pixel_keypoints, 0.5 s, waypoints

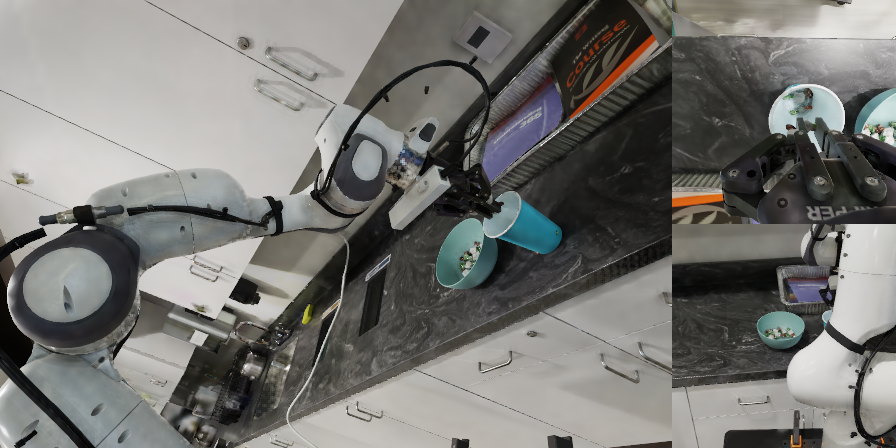R 285 -27 747, 88 42 21, -42 51 75, 17. Camera 541, -88 -42 -21

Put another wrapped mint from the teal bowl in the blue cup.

R615444514671482522663491505
